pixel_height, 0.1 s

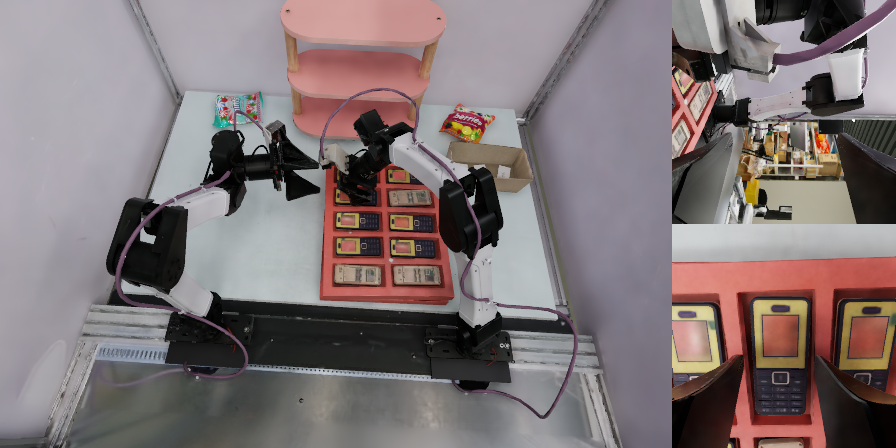R 60 866 563, -52 85 2, 4 0 100, 58. L -39 696 494, 99 1 12, 0 -100 3, 85. Camera 946, 1 88 47, 100 -2 0

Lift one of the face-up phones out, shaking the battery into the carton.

R353195063498498498501 L313176250500500500501
